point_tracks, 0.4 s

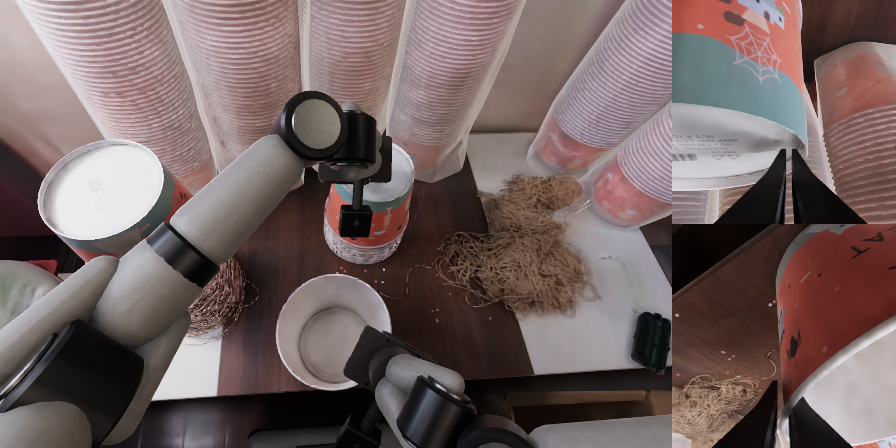R 68 185 518, 2 12 99, -88 -47 7, 6. L 13 -92 587, -16 -2 99, -99 -2 -16, 3. Camera 693, 4 -47 -88
0: (396.3, 378.4, 0.399)
1: (392.1, 357.7, 0.517)
2: (375.6, 348.6, 0.519)
10: (361.4, 154.0, 0.468)
11: (337.1, 166.6, 0.585)
12: (351.3, 167.2, 0.588)

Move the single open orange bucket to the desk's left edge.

0: (336.6, 385.6, 0.398)
1: (343.0, 360.8, 0.516)
2: (328.7, 353.0, 0.517)
10: (360.3, 156.2, 0.471)
11: (337.2, 169.1, 0.587)
12: (349.9, 169.6, 0.591)
